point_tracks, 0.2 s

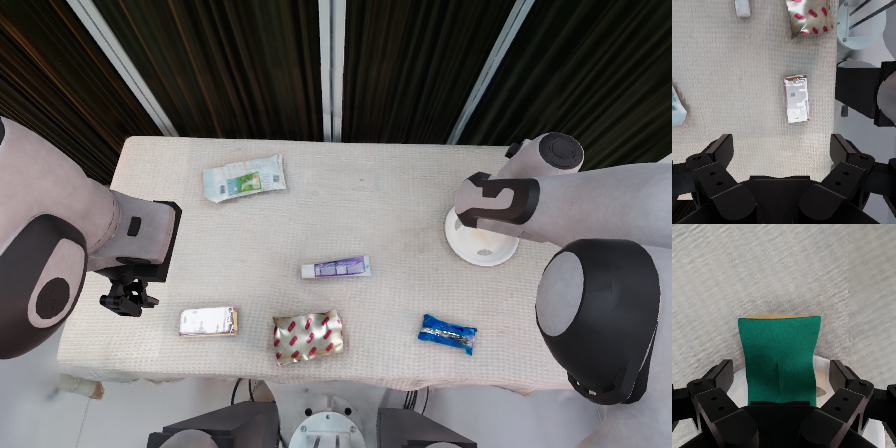R 384 -54 914, 7 20 98, 86 49 -16, 85. L -267 71 559, 0 38 92, -6 92 -38, 85. Camera 859, 0 -37 -93
0: (510.9, 188.0, 0.796)
1: (472.6, 192.0, 0.922)
2: (512.0, 212.5, 0.905)
10: (114.3, 244.5, 0.448)
11: (149.6, 306.1, 0.539)
12: (166.4, 238.3, 0.579)

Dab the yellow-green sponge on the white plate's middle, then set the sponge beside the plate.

0: (511.1, 187.8, 0.795)
1: (472.6, 191.8, 0.921)
2: (512.2, 212.3, 0.904)
